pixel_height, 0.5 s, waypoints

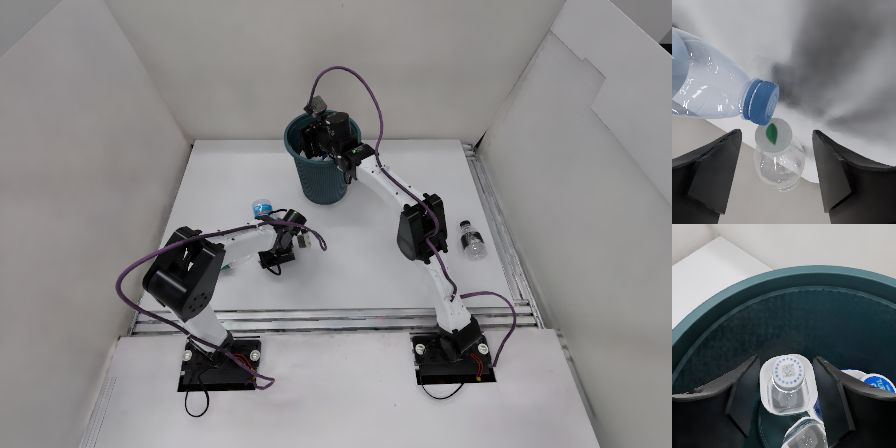R -83 642 692, -64 27 72, 74 0 67, 48. L -233 818 404, -34 87 37, 28 46 -84, 67. Camera 854, 0 86 52, 100 -1 0

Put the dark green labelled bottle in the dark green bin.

R308141212500500500499 L261248034501499497499
